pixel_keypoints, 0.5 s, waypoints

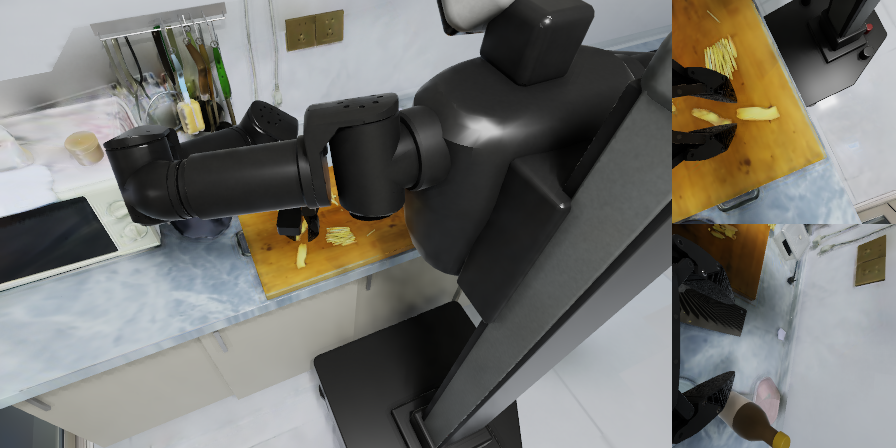R 425 -323 1104, -48 -15 87, 80 -47 37, 92. L -84 34 1006, 0 63 77, -100 -4 3, 29. Camera 865, 0 -63 -77

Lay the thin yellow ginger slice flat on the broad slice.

L463469504456516505478518504
